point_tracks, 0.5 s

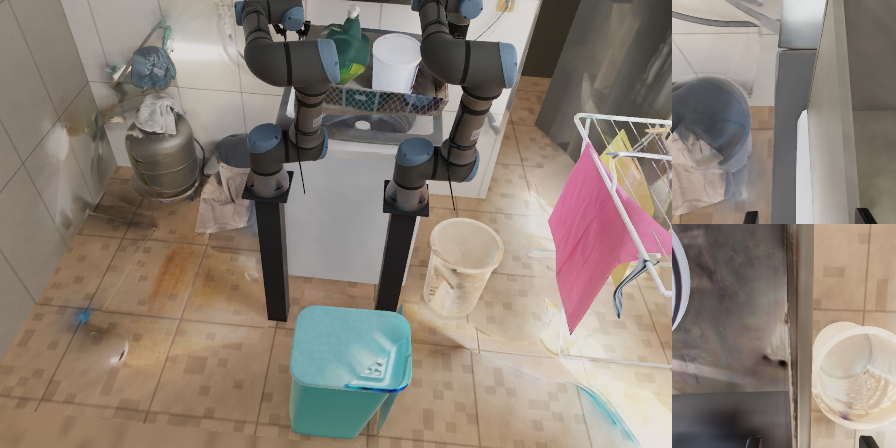R 414 -579 1887, -6 72 69, 100 8 0, 51. L -164 -702 1945, -2 30 95, 100 9 -1, 51. Camera 2103, 4 -69 -73
0: (455.9, 34.5, 1.804)
1: (439.2, 65.6, 1.887)
2: (458.5, 67.2, 1.887)
10: (290.8, 16.8, 1.830)
11: (302.1, 39.4, 1.944)
12: (283.5, 37.7, 1.945)

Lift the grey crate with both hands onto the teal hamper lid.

0: (456.6, 35.4, 1.811)
1: (439.9, 66.7, 1.892)
2: (459.1, 68.3, 1.892)
10: (292.5, 17.5, 1.838)
11: (303.5, 40.2, 1.952)
12: (285.0, 38.5, 1.952)
